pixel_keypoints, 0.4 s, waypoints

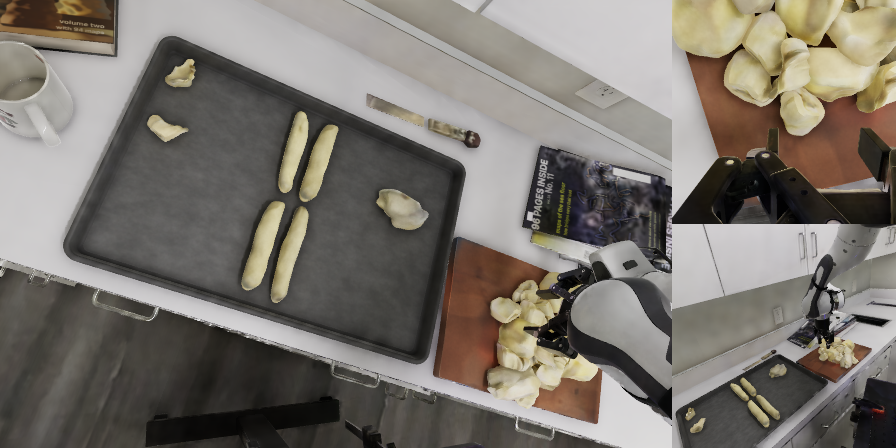R 340 150 737, -26 21 94, -45 84 -31, 63. Camera 724, 32 -20 -93

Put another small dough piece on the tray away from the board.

R715627617672601595659658600
